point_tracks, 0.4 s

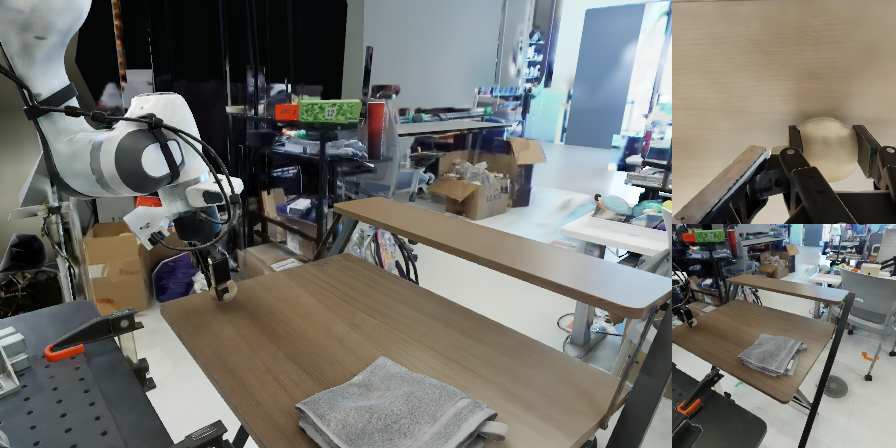R -214 119 796, 16 91 39, -58 -23 78, 41. Camera 384, 0 -96 -30
0: (199.4, 229.6, 0.750)
1: (224.4, 295.6, 0.772)
2: (211.8, 283.8, 0.820)

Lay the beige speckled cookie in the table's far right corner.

0: (234.9, 206.2, 0.698)
1: (254.1, 274.2, 0.736)
2: (248.7, 270.1, 0.752)
